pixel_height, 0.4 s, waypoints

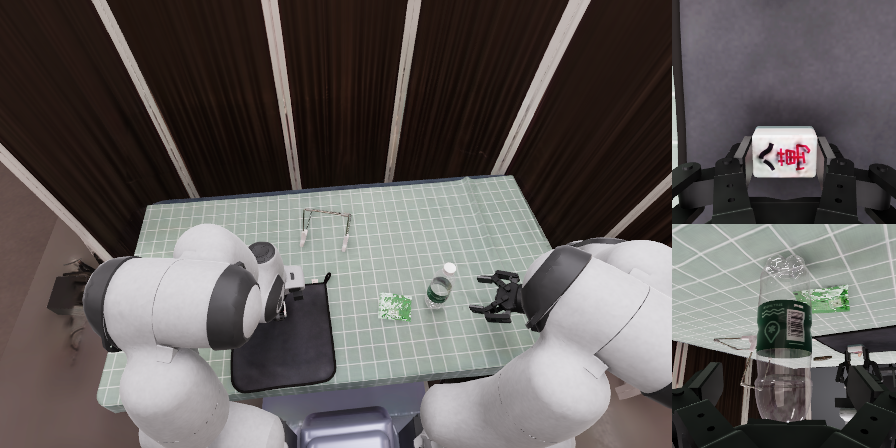R 365 955 432, -79 50 36, -42 -1 -91, 85. L -186 1070 441, 0 100 0, 18 0 -98, 41. Camera 1101, -1 82 57, 100 2 0

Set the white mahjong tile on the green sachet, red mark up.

R476293146500500500499 L283302070500505500460
